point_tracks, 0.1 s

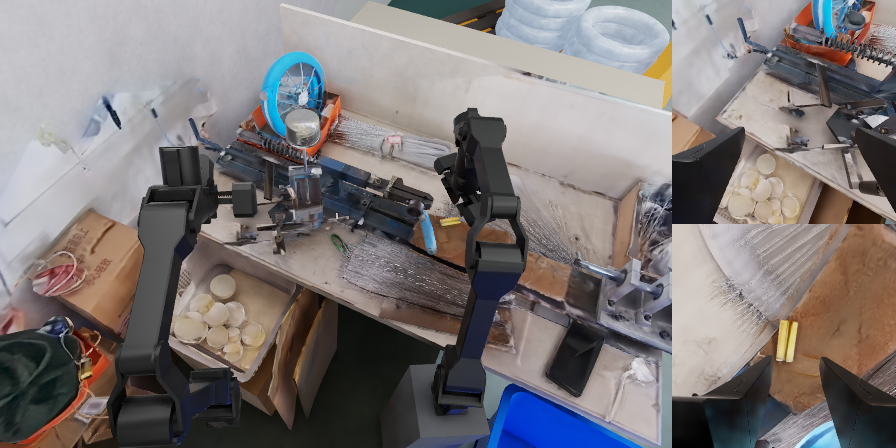R 288 -40 943, 12 53 84, 29 79 -54, 34. L -242 -57 800, -4 -23 97, 100 -3 4, 86. Camera 891, 1 -56 -83
0: (467.0, 174.3, 0.842)
1: (453.8, 198.2, 0.957)
2: (464.4, 215.9, 0.928)
10: (196.3, 206.7, 0.684)
11: (240.9, 194.7, 0.802)
12: (187.0, 196.0, 0.798)

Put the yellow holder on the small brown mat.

0: (463.6, 178.8, 0.852)
1: (452.1, 202.3, 0.967)
2: (460.6, 220.2, 0.937)
10: (196.3, 206.7, 0.683)
11: (240.9, 194.7, 0.802)
12: (186.9, 196.0, 0.798)
